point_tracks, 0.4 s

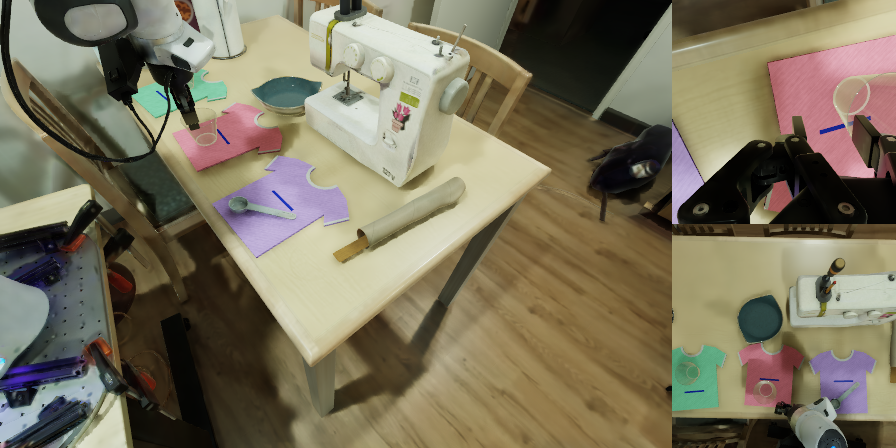R -320 -235 716, -12 42 90, -42 -84 33, 40. Camera 552, 1 -62 -78
0: (172.8, 72.0, 0.608)
1: (194.6, 127.7, 0.706)
2: (187.2, 107.7, 0.726)

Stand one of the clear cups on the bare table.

0: (181.0, 76.3, 0.645)
1: (199.8, 127.7, 0.745)
2: (192.9, 107.8, 0.764)
